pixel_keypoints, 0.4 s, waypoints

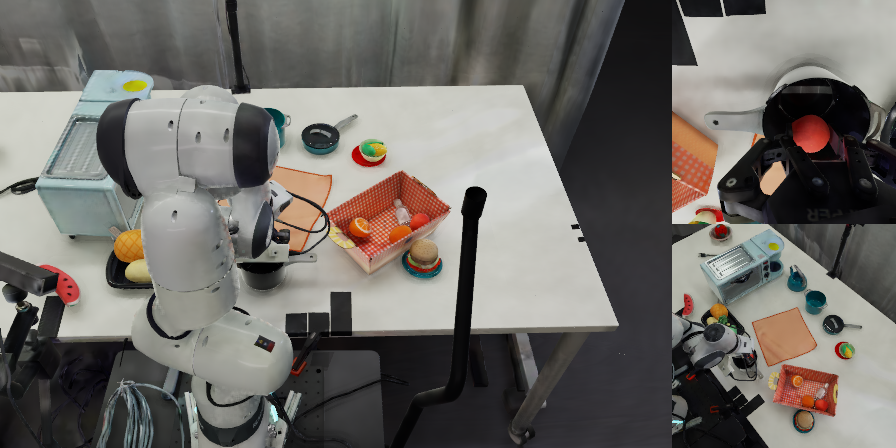R -172 67 1377, 0 47 88, -100 1 -1, 48. Camera 1157, 0 -65 -76

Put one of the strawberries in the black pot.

R422510504434545504422544504
